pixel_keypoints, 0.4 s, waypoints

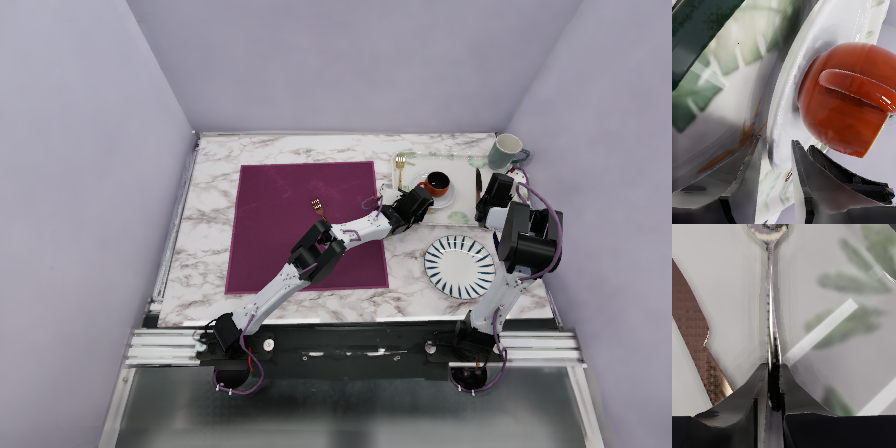R 514 -70 1104, 53 -33 78, 78 55 -30, 8. L 290 -65 1097, 40 -37 84, 25 -83 -49, 21. Camera 947, 0 -49 -87

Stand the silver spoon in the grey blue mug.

R654483480657465482663468483 L580491490591462489584482493
